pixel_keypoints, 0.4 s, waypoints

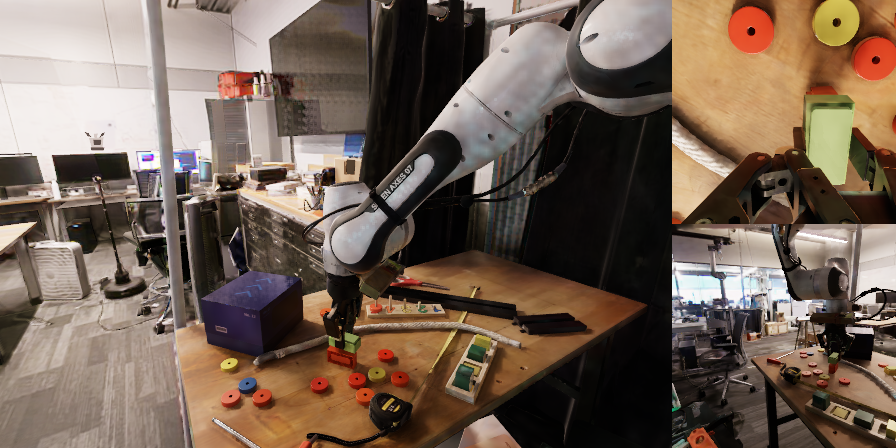R 19 252 734, 2 96 27, -50 24 -83, 32. Camera 487, -3 -97 -25

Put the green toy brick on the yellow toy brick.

R511556624516622593509625640
